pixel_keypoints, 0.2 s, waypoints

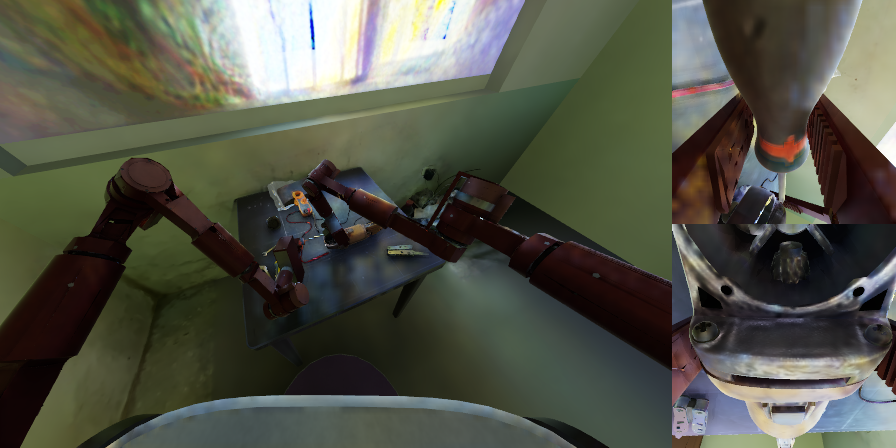R 24 49 769, 32 50 80, -40 -70 60, 76. L -150 79 732, 2 -44 90, -18 -89 -43, 26. Base. Camera 663, -2 -67 -74

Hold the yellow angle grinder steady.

R498494502510525518505510486 L456559501462527508463533493 B500500501
